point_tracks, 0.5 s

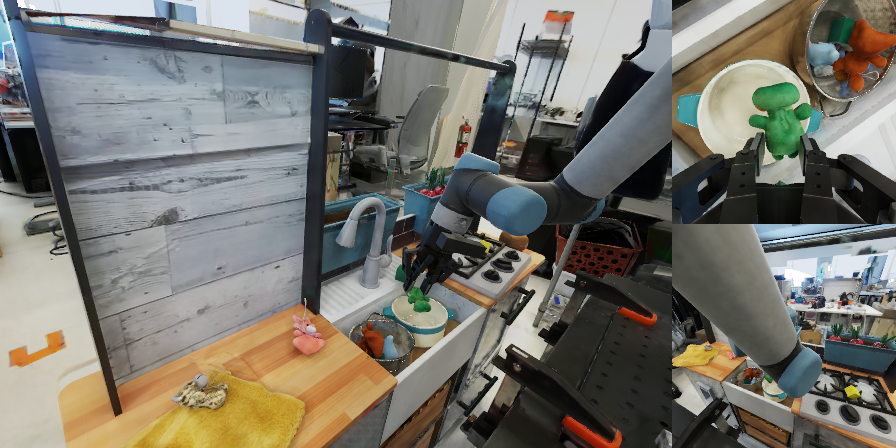R 180 140 729, -33 88 35, -93 -23 -29, 30. Camera 429, 9 -91 -40
0: (440.4, 240.2, 0.687)
1: (426.4, 288.5, 0.736)
2: (407.1, 284.6, 0.722)

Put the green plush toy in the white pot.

0: (439.6, 245.9, 0.692)
1: (420.2, 292.5, 0.736)
2: (412.5, 290.9, 0.730)
